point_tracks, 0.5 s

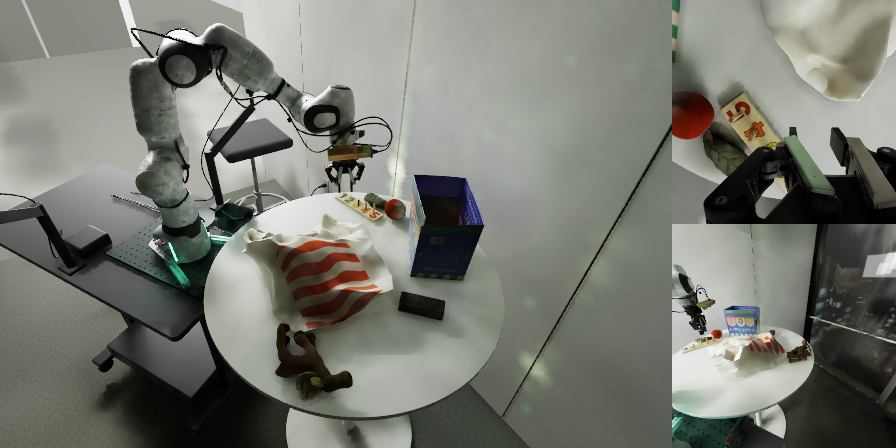R 33 -125 1327, 4 84 54, -99 8 -6, 39. Camera 857, 0 -79 -62
0: (344.4, 156.6, 1.263)
1: (353.5, 187.9, 1.329)
2: (337.0, 189.2, 1.325)

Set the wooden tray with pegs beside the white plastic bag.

0: (355.7, 156.0, 1.312)
1: (362.1, 186.1, 1.381)
2: (347.2, 185.5, 1.384)
